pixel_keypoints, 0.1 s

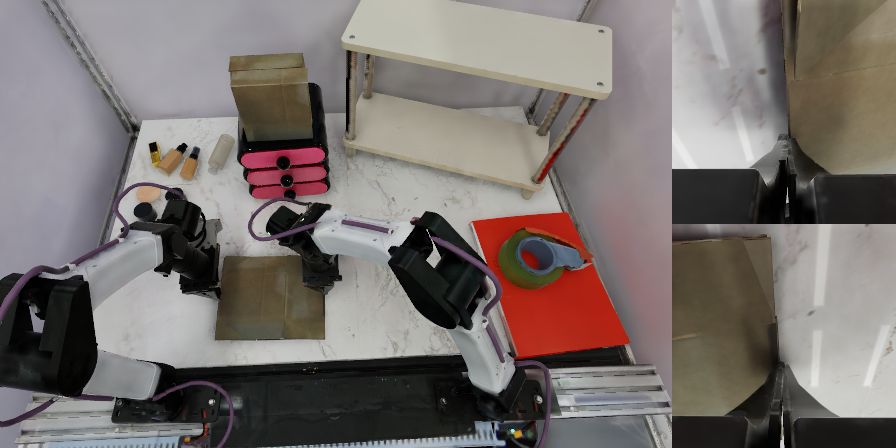R -25 139 897, 8 37 93, 100 -5 -6, 0. L -256 151 881, 23 39 89, 97 -13 -20, 0. Camera 858, -2 -51 -86

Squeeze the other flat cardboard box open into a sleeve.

R472573503471594503480594505 L361573485400595483391596485
